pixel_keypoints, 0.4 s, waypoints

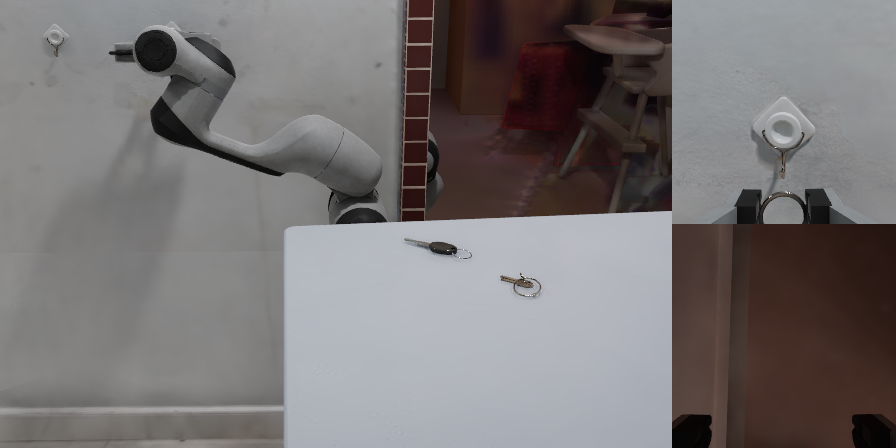R -262 123 2207, 1 91 41, -5 -41 91, 78. L -328 -340 1659, -10 -19 98, 99 -4 10, 24. Camera 1318, 0 -92 -40

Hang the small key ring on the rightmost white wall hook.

L329240507344241506326242507
